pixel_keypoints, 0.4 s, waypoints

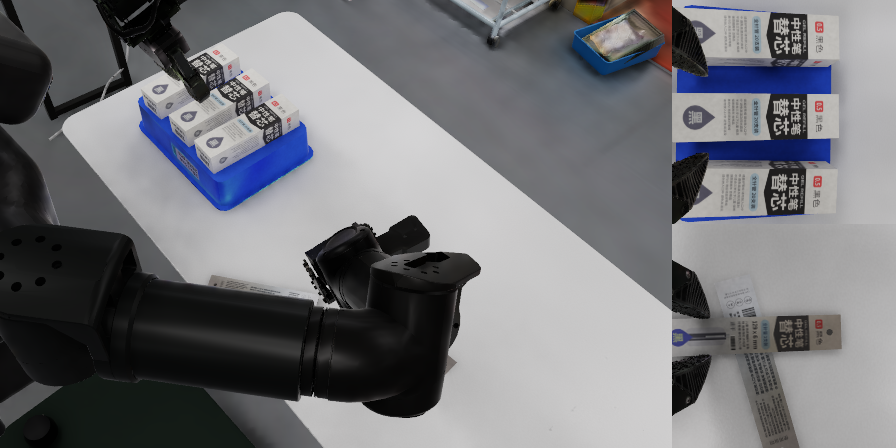R 51 167 1185, 18 51 84, 49 69 -53, 34. L -260 -236 1299, 18 44 88, 67 60 -44, 69. Camera 1064, 1 -60 -80

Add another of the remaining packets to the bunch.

R497571476506607476518644477 L330238500370322501343285499
